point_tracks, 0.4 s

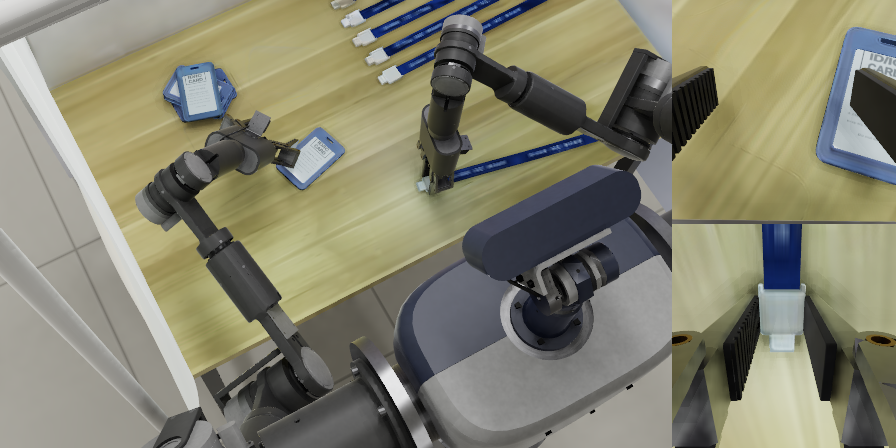R 163 -75 1644, 1 37 93, 30 89 -35, 25. L -106 -153 1647, 27 -24 93, 88 45 -14, 73. Camera 1518, 0 -37 -93
0: (438.0, 149.0, 1.532)
1: (427.5, 168.6, 1.652)
2: (436.4, 191.5, 1.636)
10: (248.8, 145.8, 1.535)
11: (297.7, 146.4, 1.641)
12: (250.3, 122.4, 1.654)

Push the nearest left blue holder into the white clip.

0: (437.9, 149.1, 1.532)
1: (428.4, 171.1, 1.650)
2: (435.4, 189.0, 1.638)
10: (261.9, 155.3, 1.515)
11: (317.4, 169.2, 1.610)
12: (277.5, 133.6, 1.634)
